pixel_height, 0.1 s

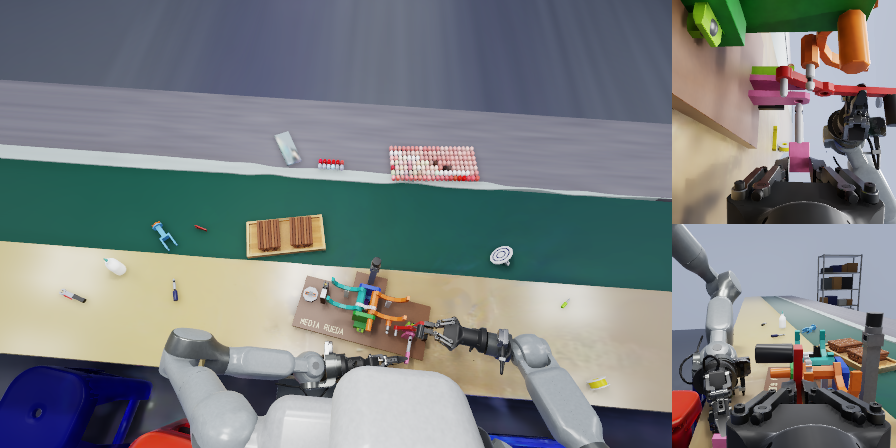R 244 1105 222, -95 17 25, 25 0 97, 9. L 215 1181 138, 99 1 12, 1 -100 1, 23. Camera 1256, 1 90 45, 100 -1 0

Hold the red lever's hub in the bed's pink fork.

R416326149500500499491 L404359074500500500477
